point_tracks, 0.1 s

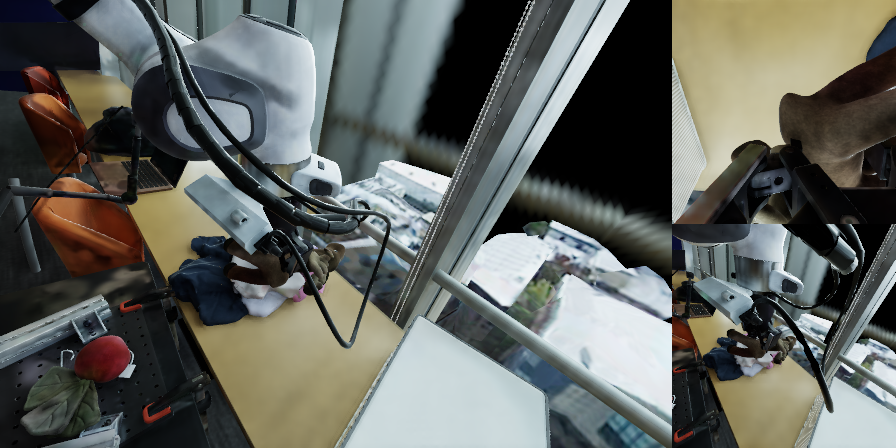R -105 73 475, -14 77 62, -74 -50 45, 49. Camera 578, 21 -84 -51
0: (276.7, 211.1, 0.400)
1: (289.8, 276.5, 0.459)
2: (264.8, 254.3, 0.490)

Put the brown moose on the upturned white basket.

0: (301.5, 213.6, 0.398)
1: (303.6, 273.7, 0.464)
2: (292.6, 263.5, 0.479)
